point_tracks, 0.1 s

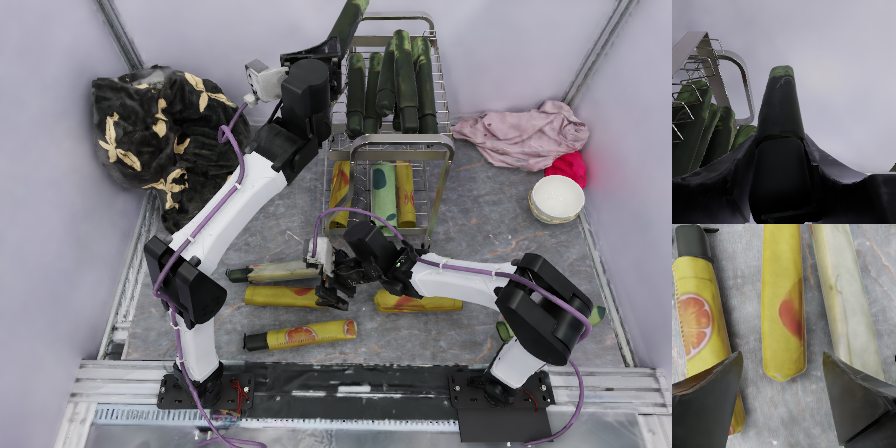R -34 138 932, -82 25 51, 7 -85 52, 65. L -9 -311 766, -5 -85 52, -1 -53 -85, 34. Camera 962, -2 -51 -86
0: (367.5, 276.6, 0.870)
1: (318.9, 305.2, 0.910)
2: (322.3, 269.2, 0.955)
10: (334.0, 98.1, 0.703)
11: (330.6, 38.9, 0.743)
12: (331.1, 64.6, 0.789)

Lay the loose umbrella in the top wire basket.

0: (367.4, 276.5, 0.870)
1: (318.9, 305.2, 0.910)
2: (322.4, 269.0, 0.955)
10: (340.2, 101.7, 0.708)
11: (336.4, 52.3, 0.765)
12: (335.5, 61.9, 0.782)
